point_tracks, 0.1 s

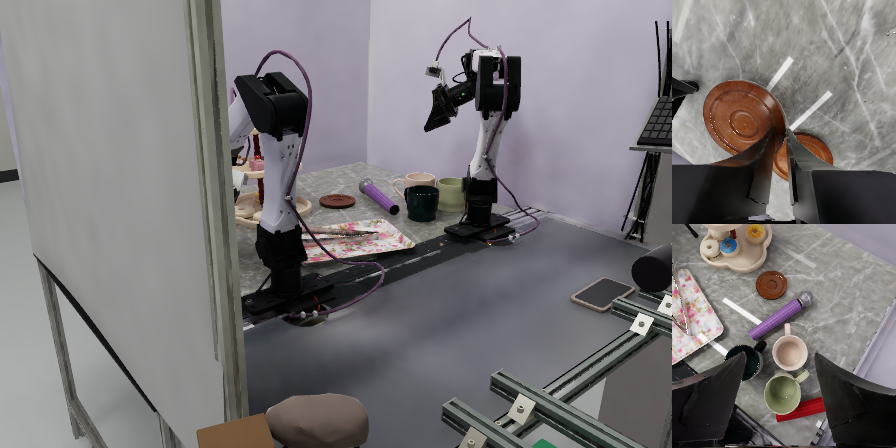R 267 -292 1653, -85 35 40, 28 -35 89, 87. L -288 20 1387, -5 66 75, 97 21 -12, 12. Camera 583, 0 -93 -36
0: (468.0, 104.2, 1.604)
1: (426.3, 126.0, 1.605)
2: (431.3, 118.9, 1.700)
10: (211.2, 198.1, 1.297)
11: (222.9, 233.8, 1.385)
12: (210.6, 231.0, 1.389)

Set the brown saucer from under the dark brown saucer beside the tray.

10: (210.5, 192.2, 1.292)
11: (219.9, 226.9, 1.383)
12: (212.1, 224.9, 1.386)
